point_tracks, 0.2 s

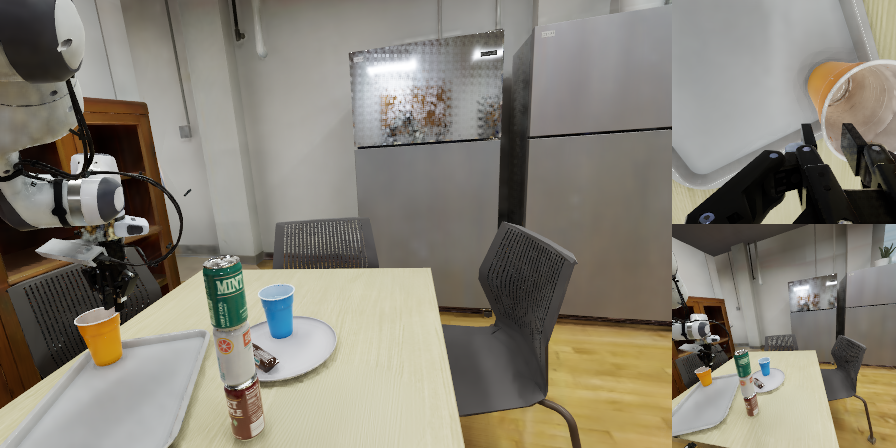R -516 188 829, -4 96 28, -97 -11 23, 25. Camera 485, -8 -97 -24
0: (107.1, 256.7, 0.795)
1: (122.2, 306.4, 0.824)
2: (106.2, 303.2, 0.834)

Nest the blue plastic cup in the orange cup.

0: (122.8, 247.0, 0.789)
1: (136.6, 298.0, 0.814)
2: (119.9, 294.9, 0.825)
